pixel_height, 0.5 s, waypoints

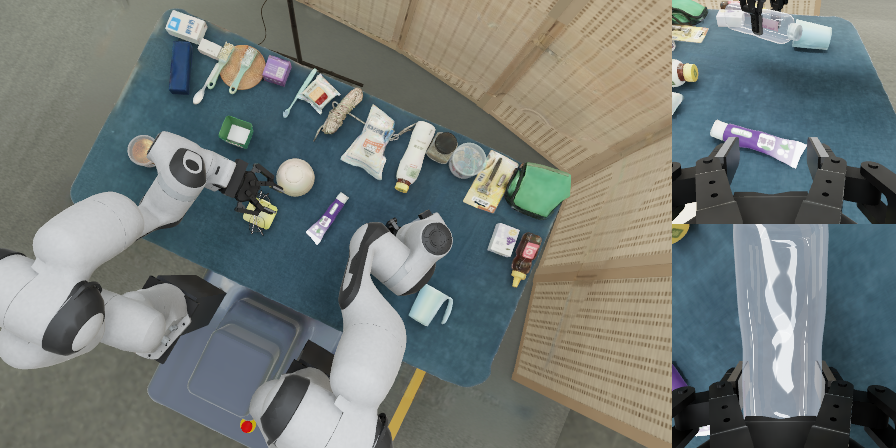R 165 1267 85, -13 99 4, 51 10 -86, 48. L -166 1212 196, 77 56 -31, -37 -1 -93, 50. Camera 1405, 0 99 11, 100 0 0

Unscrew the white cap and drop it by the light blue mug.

R365236135488582542460 L308213207498498494499
